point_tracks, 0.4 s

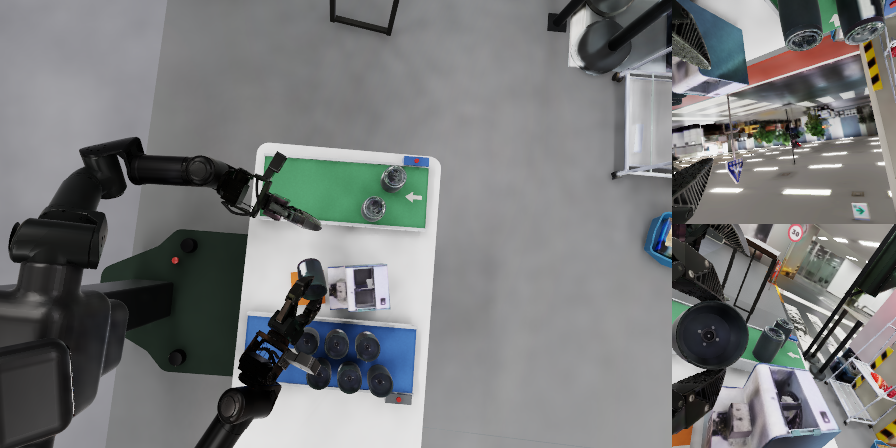R -49 154 1057, 53 -73 44, 27 63 73, 69. L -24 18 1041, 90 44 7, 3 10 -99, 94. Camera 1283, -1 -8 -100
0: (290.9, 320.9, 1.005)
1: (312.2, 273.6, 1.025)
2: (322.4, 291.5, 1.090)
10: (284.6, 210.3, 1.032)
11: (326.8, 233.4, 0.984)
12: (326.4, 228.4, 1.097)

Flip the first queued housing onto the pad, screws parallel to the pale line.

0: (285.6, 319.2, 1.023)
1: (309.2, 279.8, 1.082)
2: (316.3, 292.6, 1.105)
10: (291.4, 204.0, 1.032)
11: (333.8, 231.7, 1.002)
12: (332.4, 216.5, 1.109)
